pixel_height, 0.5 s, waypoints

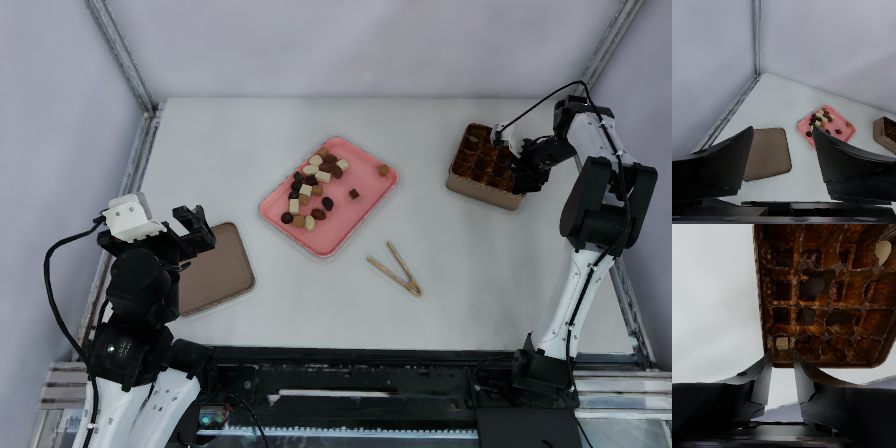R 407 878 624, -45 87 20, 41 0 91, 27. L -283 649 396, -20 7 98, 95 -21 21, 90. Camera 946, -1 86 51, 100 1 0

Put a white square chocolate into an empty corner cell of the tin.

R522171113511500497499 L171218296500500500500
